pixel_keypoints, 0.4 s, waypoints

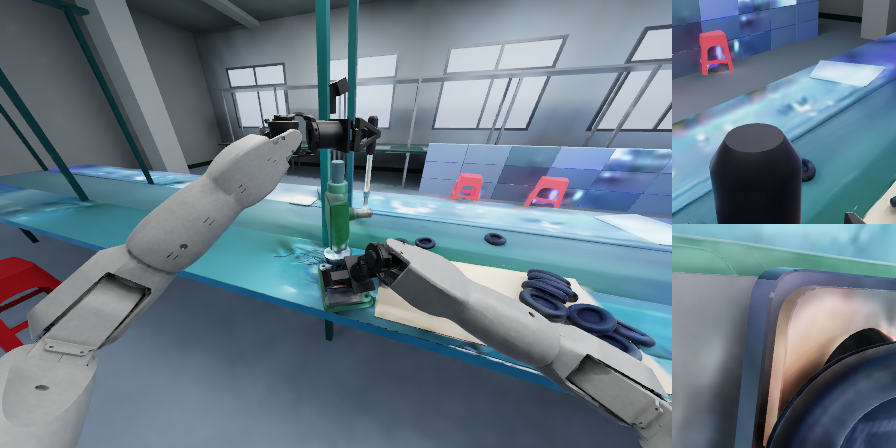R 33 178 581, -35 51 79, -24 -86 45, 19. L 84 -222 465, 91 -20 37, 42 45 -79, 51. Base. Camera 506, 0 -88 -48

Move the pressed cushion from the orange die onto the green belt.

R529567488511592494509579485 L489368500543368493525365506 B500500500
